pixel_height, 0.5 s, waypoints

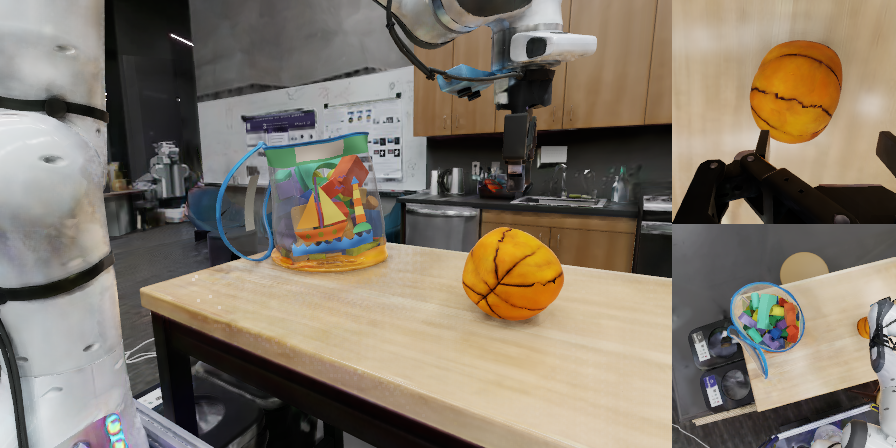R 267 63 581, 1 100 2, 51 -3 86, 87. Camera 259, -1 18 98, 100 3 0

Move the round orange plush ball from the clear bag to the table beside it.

R518185202497501501501
